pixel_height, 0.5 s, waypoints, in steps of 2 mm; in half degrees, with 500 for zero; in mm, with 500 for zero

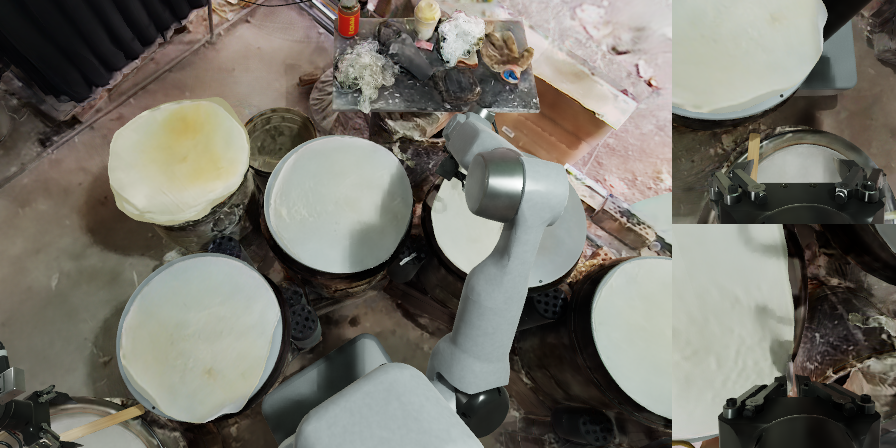R 339 1083 577, 21 93 31, -83 0 56, 9. L -516 960 -79, 28 94 -18, 46 -29 -84, 88. Camera 1899, 0 94 34, 100 0 0

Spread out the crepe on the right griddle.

R458158410501500500491 L077424469500500500499
